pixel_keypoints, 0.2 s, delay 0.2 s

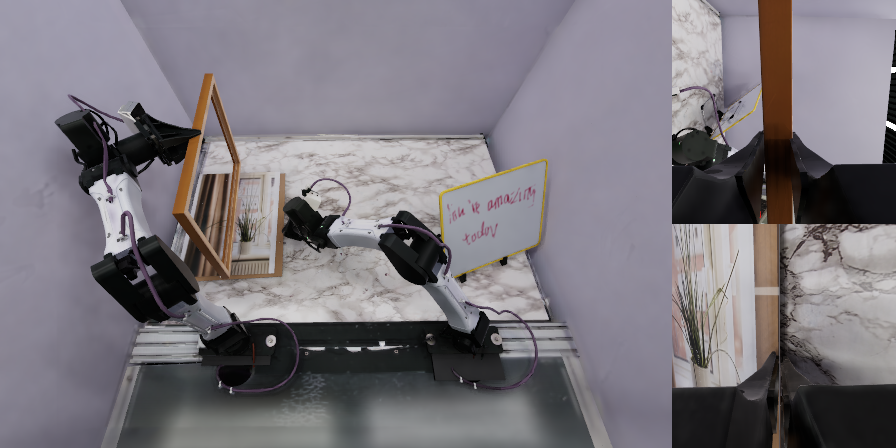R -164 16 946, -52 -20 83, 79 27 55, 4. L -315 -198 648, 74 -55 38, 6 -52 -85, 20. Camera 853, 0 -49 -87

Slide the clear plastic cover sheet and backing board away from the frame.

R463517503447502503450504498 L307406500359363514362373487
